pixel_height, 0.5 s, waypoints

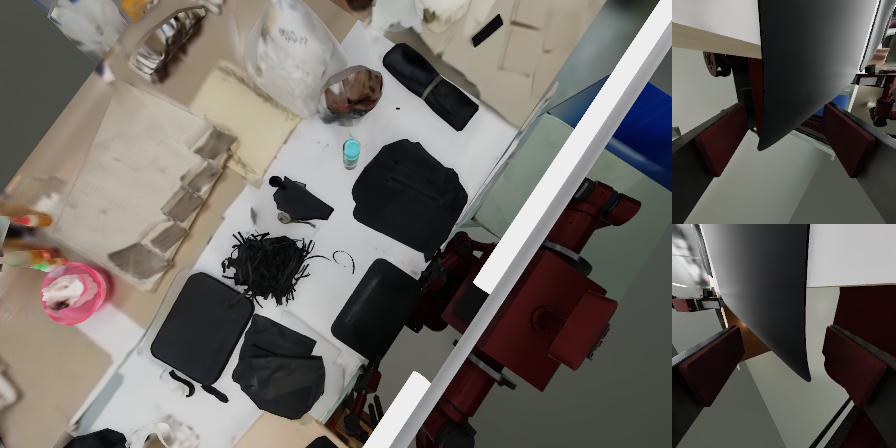R 410 1293 -249, -45 57 -68, 33 82 47, 63. L 187 1294 -584, 44 63 64, 34 -78 53, 62. Camera 1290, 0 100 4, 100 0 0

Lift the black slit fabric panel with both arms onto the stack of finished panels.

R421288000501499501437 L375359000501500501438
